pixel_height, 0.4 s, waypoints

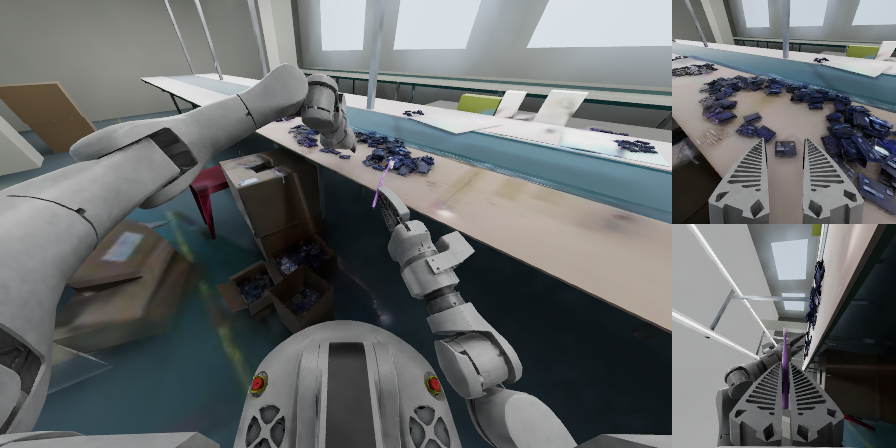R 110 254 393, -27 -22 94, 4 97 24, 10. L 28 272 732, 19 58 80, 97 -1 -22, 67. Base. Camera 315, 0 66 75, 100 1 0

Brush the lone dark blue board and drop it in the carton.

R383194061500500500490 L345150035501499501501 B500500500
